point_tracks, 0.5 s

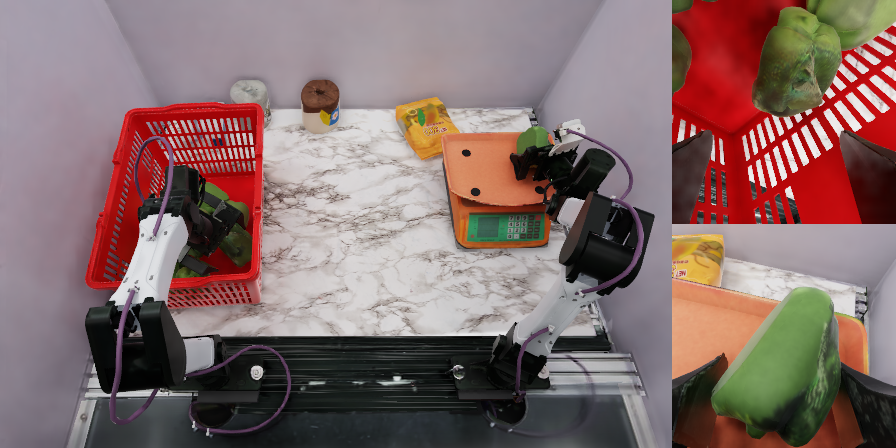R 485 -181 1035, -23 -77 60, 97 -25 4, 81. L -248 47 931, 3 19 98, 52 -84 15, 103. Camera 959, 0 -49 -87
0: (557.4, 185.5, 0.963)
1: (512.0, 156.0, 1.033)
2: (550.4, 146.1, 1.037)
10: (207.7, 236.1, 0.813)
11: (240.5, 221.9, 0.941)
12: (209.6, 268.7, 0.922)

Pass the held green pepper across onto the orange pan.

0: (560.2, 189.5, 0.951)
1: (508.8, 162.1, 1.021)
2: (554.3, 150.3, 1.031)
10: (222.4, 241.6, 0.888)
11: (251.1, 219.9, 1.009)
12: (226.2, 264.8, 1.006)
